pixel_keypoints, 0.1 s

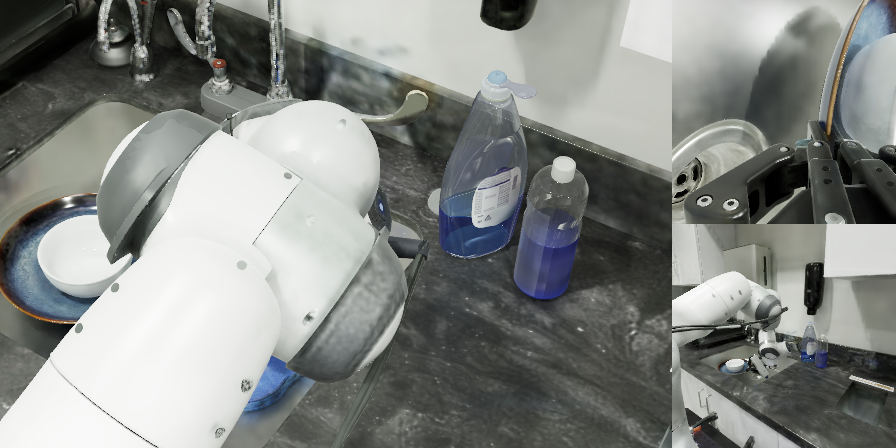R -225 66 1295, -79 24 56, -54 -70 -47, 7. Camera 873, 0 -71 -71

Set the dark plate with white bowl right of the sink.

R415514453346557453336540455
